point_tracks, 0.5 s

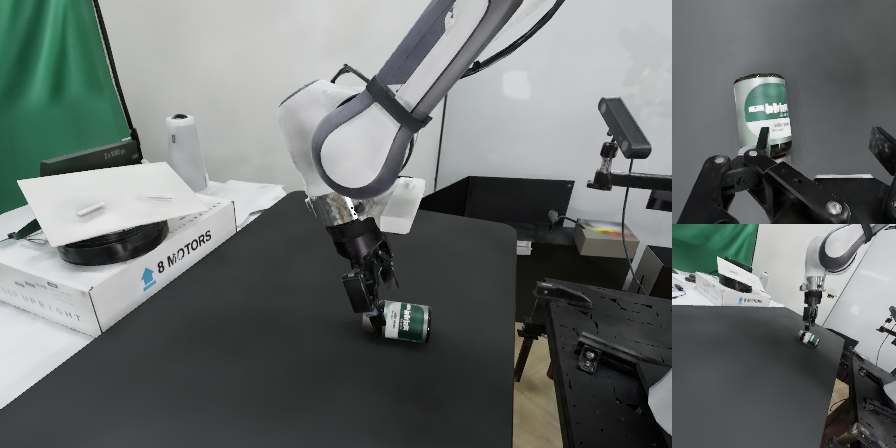R 81 129 628, 38 86 34, -32 46 -82, 84. Camera 508, 0 -89 -46
0: (359.5, 241.5, 0.588)
1: (393.8, 286.4, 0.671)
2: (379.4, 328.3, 0.585)

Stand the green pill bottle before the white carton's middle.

0: (328.4, 242.6, 0.637)
1: (383.3, 275.4, 0.702)
2: (372.7, 313.9, 0.614)
